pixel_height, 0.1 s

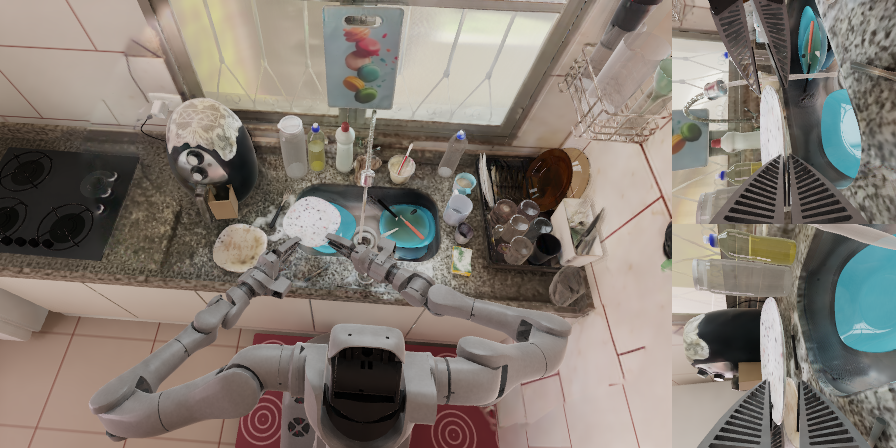R -9 1161 578, -75 28 59, 21 96 -19, 29. L -124 1166 578, 54 27 80, -15 96 -22, 3. Camera 1420, 0 88 48, 100 -1 0

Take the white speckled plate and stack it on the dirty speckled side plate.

R338244268500499500501 L297241254500500500497
